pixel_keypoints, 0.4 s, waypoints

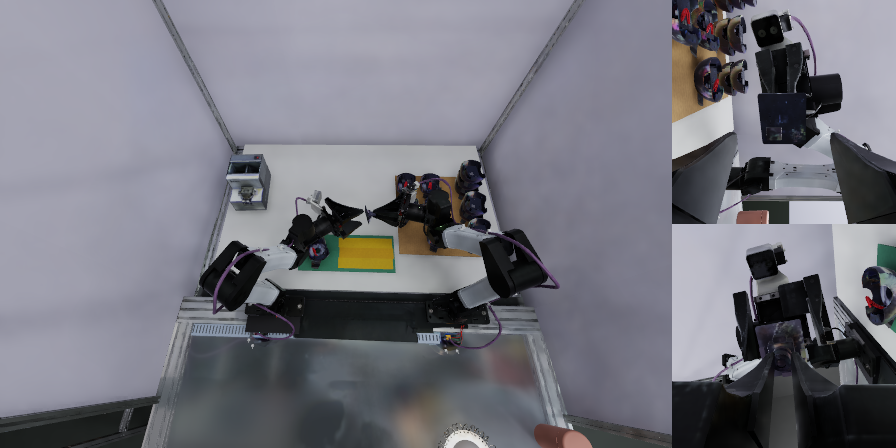R 135 -38 881, -93 -24 29, 7 65 76, 15. L 69 -23 874, 82 -51 25, -3 -48 -88, 76. Camera 966, -3 -47 -88

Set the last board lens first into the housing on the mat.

R578495500541479506541486494 L496515504528477509526497498
